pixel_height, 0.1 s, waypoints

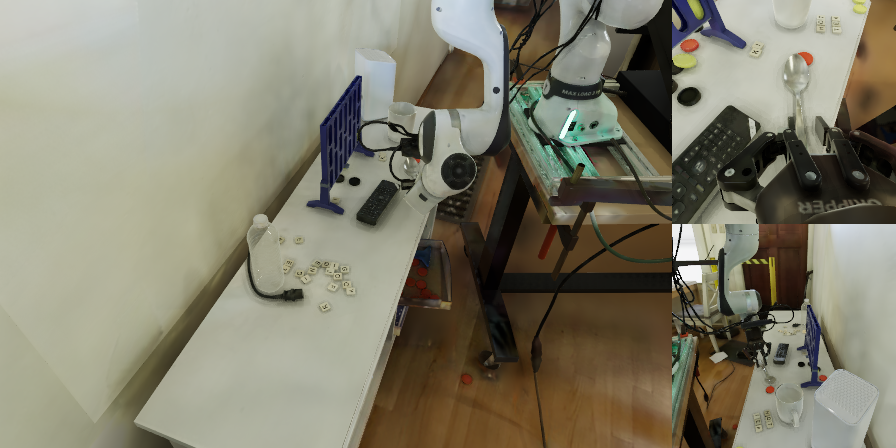R 216 802 982, -4 70 71, 100 -2 8, 32. Camera 825, -1 69 72, 100 1 0

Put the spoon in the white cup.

R419186019499499503499
